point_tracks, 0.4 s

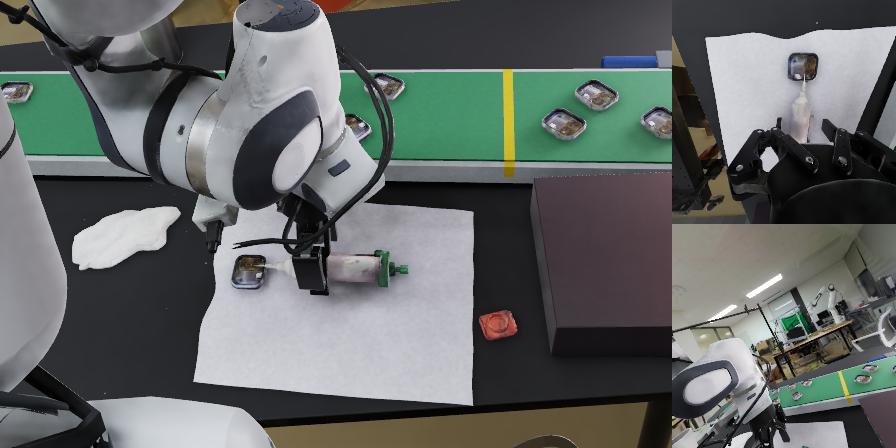R -14 45 918, 10 64 76, 11 -77 63, 73. Camera 748, -11 -64 -76
0: (311.1, 192.7, 0.827)
1: (319.0, 297.1, 0.889)
2: (328.6, 231.9, 0.947)

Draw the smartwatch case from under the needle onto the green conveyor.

0: (255.9, 192.5, 0.832)
1: (266.8, 302.2, 0.889)
2: (282.9, 226.9, 0.957)
